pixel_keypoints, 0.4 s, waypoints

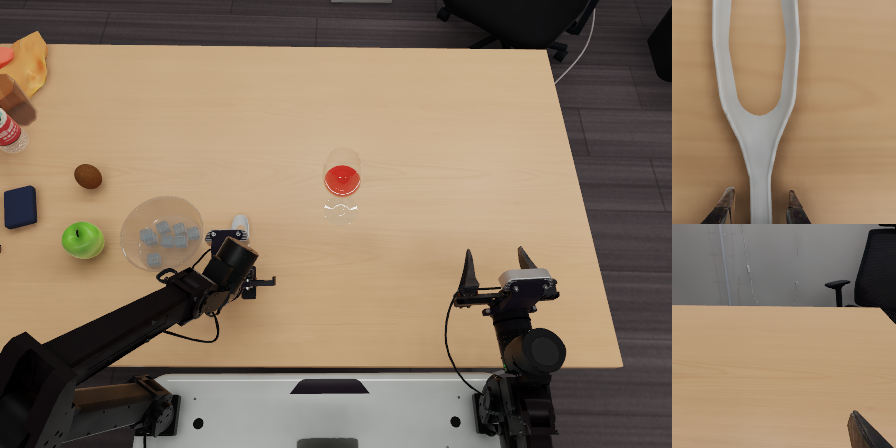R 277 55 794, -7 -90 42, 100 -5 7, 88. L -200 111 920, -2 0 100, 100 -1 2, 25. Camera 904, 1 -40 -91

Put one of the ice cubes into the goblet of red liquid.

R674650500 L384590478413579480387578481
